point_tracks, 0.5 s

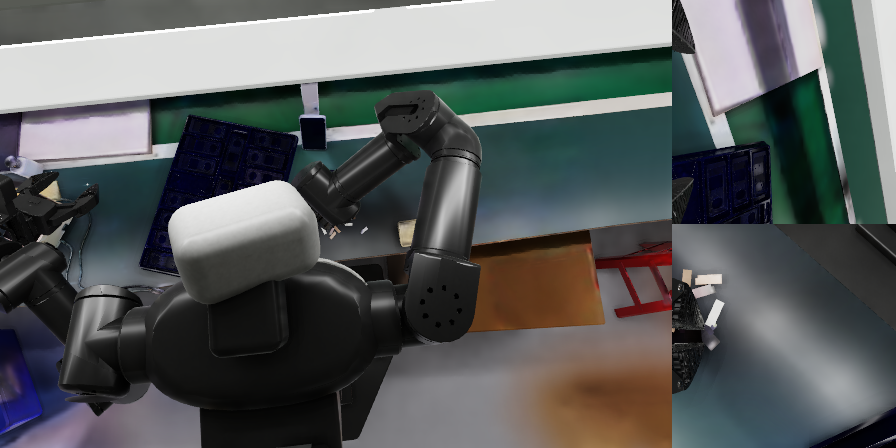R -40 -6 1205, 0 20 98, -76 -64 12, 9. L -581 -106 989, 23 -63 74, 96 27 -6, 92. Camera 1197, 0 -20 -98
0: (320.1, 212.0, 1.087)
1: (325.5, 225.0, 1.203)
2: (317.5, 218.3, 1.207)
10: (41.8, 209.3, 0.900)
11: (103.1, 183.8, 0.986)
12: (57.4, 170.7, 0.993)

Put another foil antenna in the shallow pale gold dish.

0: (325.4, 209.2, 1.068)
1: (330.0, 222.4, 1.184)
2: (322.6, 216.2, 1.187)
